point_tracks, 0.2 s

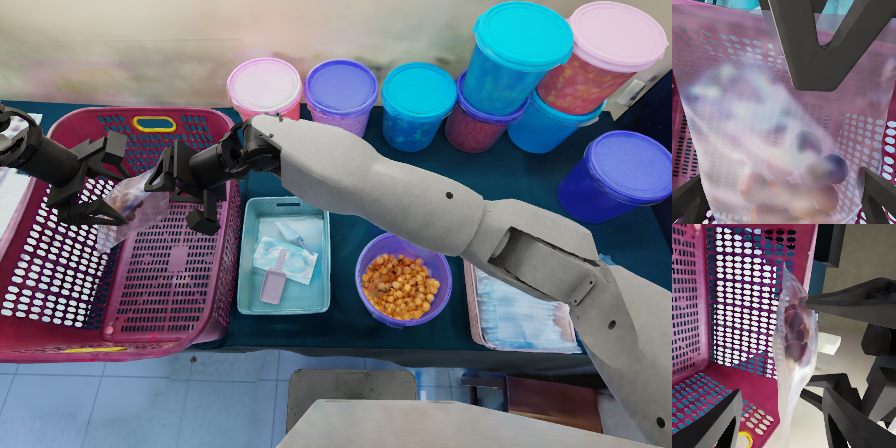R -291 -56 561, -89 31 34, -43 -28 -86, 49. L -367 -42 572, 38 41 83, 20 84 -50, 89. Base. Head 0 66. Camera 896, 0 -41 -91
0: (218.3, 164.6, 0.520)
1: (180.9, 197.8, 0.591)
2: (145.0, 182.7, 0.532)
10: (46.0, 160.0, 0.472)
11: (118.6, 226.5, 0.544)
12: (126.6, 175.2, 0.599)
base: (0.000, 0.000, 0.000)
head: (0.000, 1.155)

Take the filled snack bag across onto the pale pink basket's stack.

0: (214.7, 166.4, 0.521)
1: (177.9, 199.5, 0.593)
2: (141.3, 184.4, 0.532)
10: (46.0, 160.1, 0.472)
11: (120.2, 216.6, 0.554)
12: (125.3, 183.9, 0.589)
head: (0.000, 1.158)
